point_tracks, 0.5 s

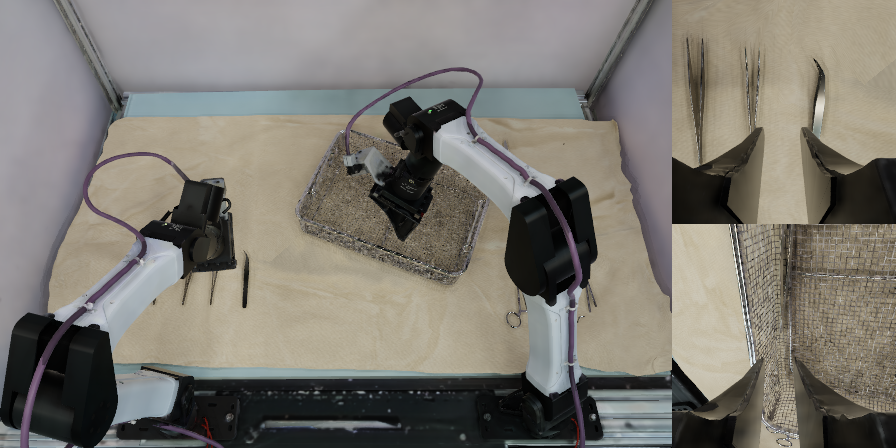R 122 9 961, -33 59 73, 40 -62 68, 21. L -213 67 974, 1 1 100, 100 -8 -1, 25. Camera 934, -1 -52 -86
0: (432.4, 186.7, 0.873)
1: (398.6, 235.8, 0.948)
2: (405.5, 222.0, 0.975)
10: (204.9, 264.3, 0.854)
11: (233.7, 259.0, 0.974)
12: (209.7, 260.9, 0.974)

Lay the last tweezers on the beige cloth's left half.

0: (432.4, 186.7, 0.873)
1: (398.7, 235.7, 0.948)
2: (405.5, 222.1, 0.975)
10: (162.9, 260.9, 0.800)
11: (200.9, 255.5, 0.919)
12: (175.0, 256.1, 0.921)
